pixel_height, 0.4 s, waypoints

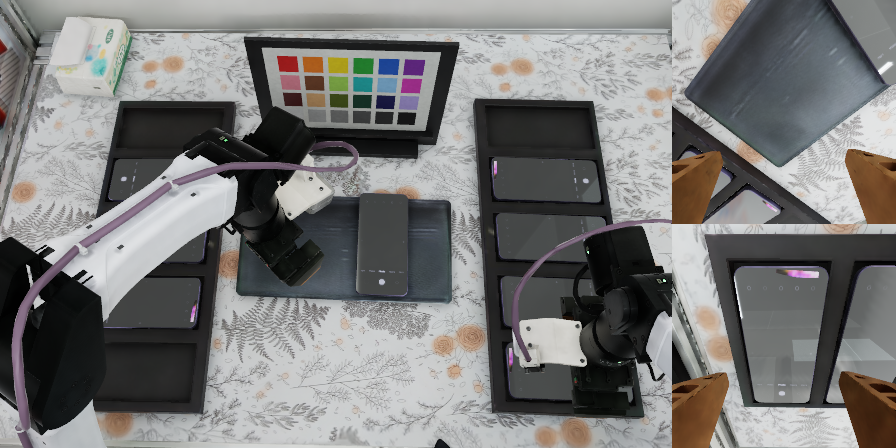R 296 797 171, 0 100 -1, 4 1 100, 88. L -101 778 334, 6 99 9, 69 2 -72, 97. Camera 863, -2 91 42, 100 2 0

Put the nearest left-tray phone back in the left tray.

R579363066500500500501 L355230078492436502501
